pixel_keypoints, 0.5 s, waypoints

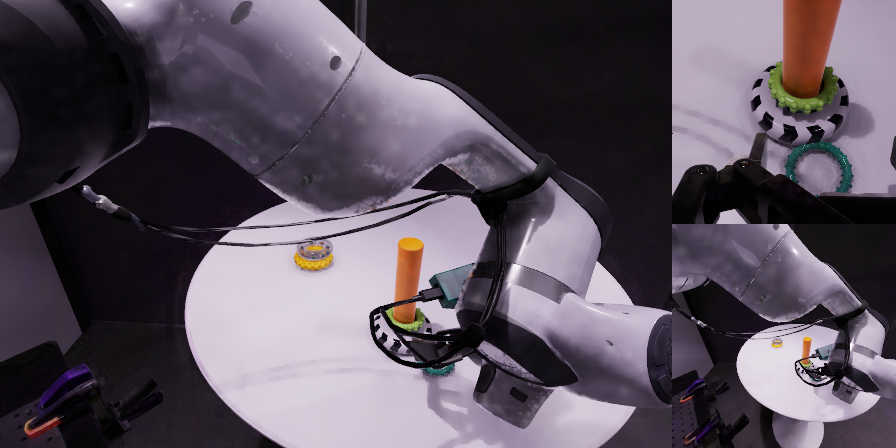R 162 171 633, -29 19 94, 92 -20 33, 84. Camera 525, 0 -87 -48

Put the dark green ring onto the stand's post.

R662691479582699478633669481
